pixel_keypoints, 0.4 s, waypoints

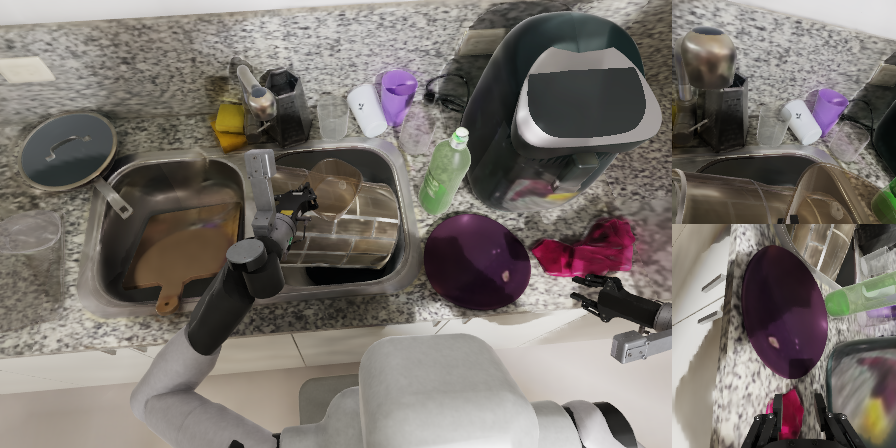R 492 131 863, -58 -25 78, -7 -93 -35, 30. L -65 -74 880, 24 -55 80, 96 1 -29, 4. Camera 1123, 0 -44 -90

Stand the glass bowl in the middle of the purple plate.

R809633500740614501743578499 L524521538551480528544478528
